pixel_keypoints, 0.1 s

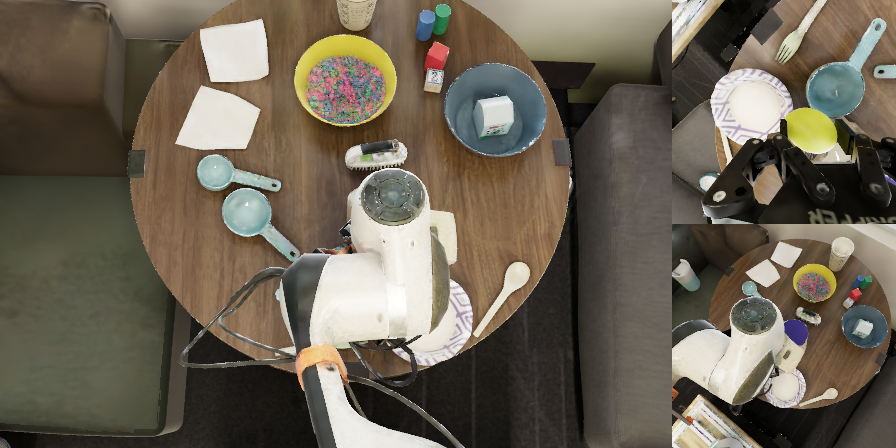R 65 73 1105, 2 30 95, -73 -65 22, 57. Camera 1219, 0 -30 -95

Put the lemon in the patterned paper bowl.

R571563489573607494555582486
